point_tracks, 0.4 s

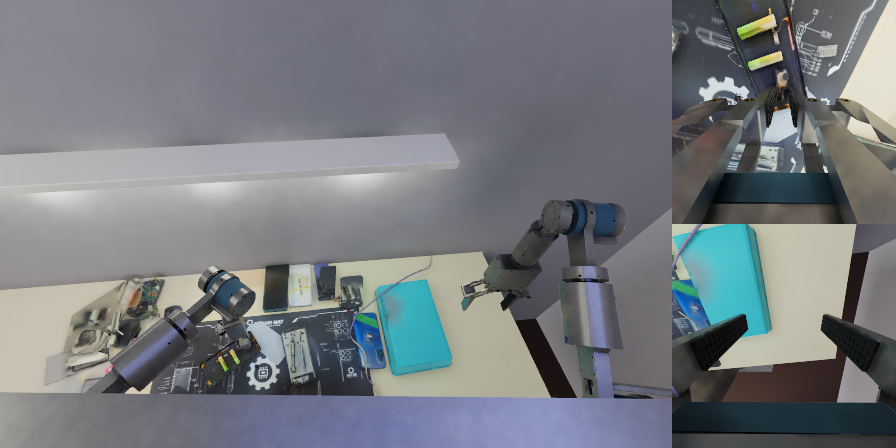R 377 215 823, 0 64 77, 100 0 0, 92. L -257 341 923, -2 64 77, -37 -72 59, 17. Base. Camera 958, 2 -64 -77
0: (501.1, 284.6, 0.731)
1: (460.6, 307.7, 0.823)
2: (504.2, 307.7, 0.823)
10: (237.8, 325.6, 0.830)
11: (245.4, 336.1, 0.934)
12: (248.1, 348.2, 0.912)
base: (0.000, 0.000, 0.000)

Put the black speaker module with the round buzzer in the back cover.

0: (501.1, 284.6, 0.731)
1: (460.7, 307.8, 0.823)
2: (504.3, 307.7, 0.823)
10: (238.0, 326.7, 0.834)
11: (245.1, 335.0, 0.941)
12: (248.7, 351.4, 0.911)
